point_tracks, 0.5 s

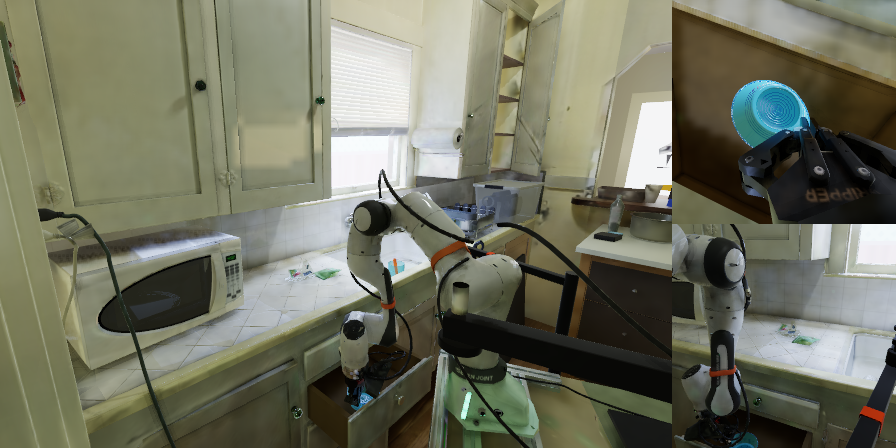R 72 622 1176, 6 89 46, -48 42 -77, 4. Camera 581, 0 -97 -24
0: (355.6, 378.4, 1.122)
1: (358.1, 398.8, 1.186)
2: (355.1, 404.6, 1.167)

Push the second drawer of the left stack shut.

0: (356.0, 376.5, 1.114)
1: (360.2, 394.4, 1.187)
2: (354.3, 405.7, 1.151)
